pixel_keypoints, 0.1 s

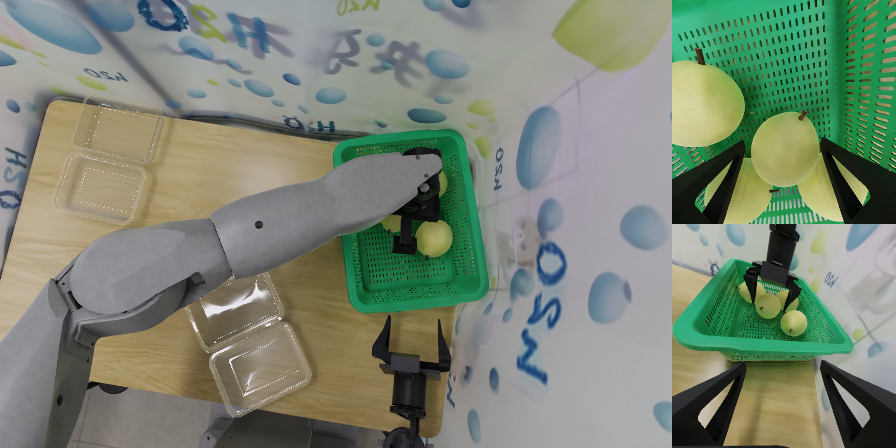R 146 189 717, 16 -86 48, 96 1 -29, 89. L 131 -24 798, -1 26 96, -100 -8 1, 90. Camera 842, 0 -14 -99

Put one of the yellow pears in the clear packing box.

L572455510537481508585486509
